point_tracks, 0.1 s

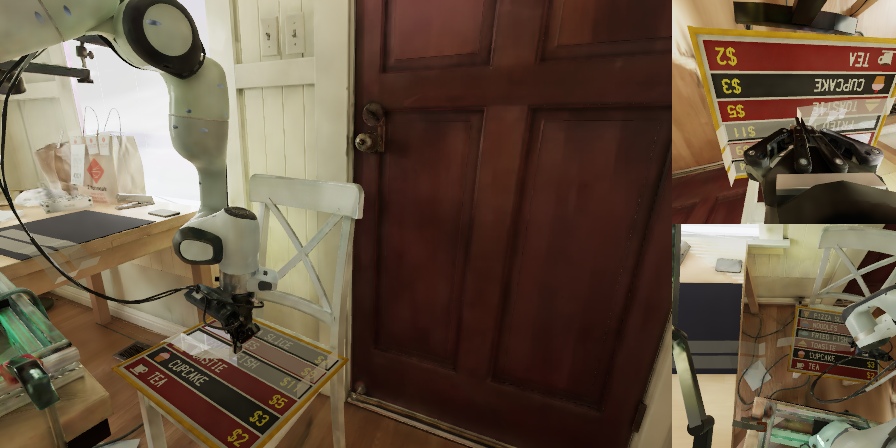R -240 301 823, -11 95 30, -82 -26 50, 2. Camera 325, -1 -96 -29
0: (238.4, 304.4, 0.786)
1: (240.3, 349.6, 0.817)
2: (234.3, 345.6, 0.828)

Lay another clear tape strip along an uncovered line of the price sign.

0: (247.5, 318.8, 0.777)
1: (251.3, 364.5, 0.806)
2: (245.4, 361.1, 0.816)
